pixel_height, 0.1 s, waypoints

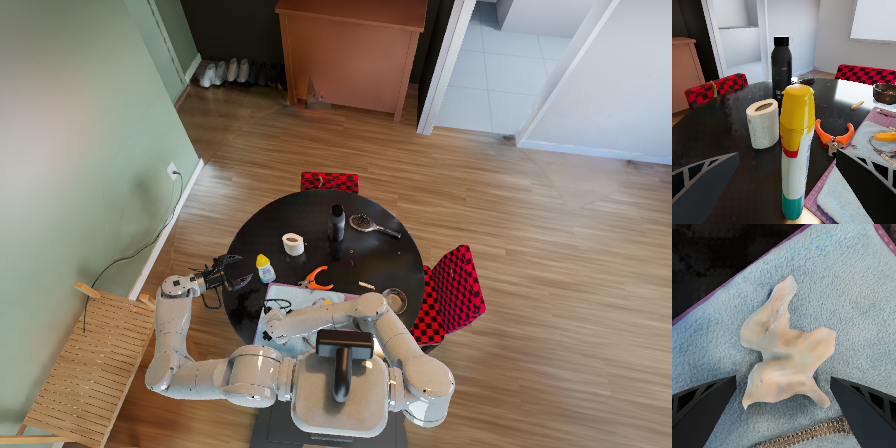R -186 1395 365, -9 96 26, 75 -11 66, 74. L -326 1249 549, 79 34 51, 55 0 -84, 89. Camera 1429, 2 86 51, 100 -2 0

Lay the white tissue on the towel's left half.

R281325054500500501502 L245267180500500500499
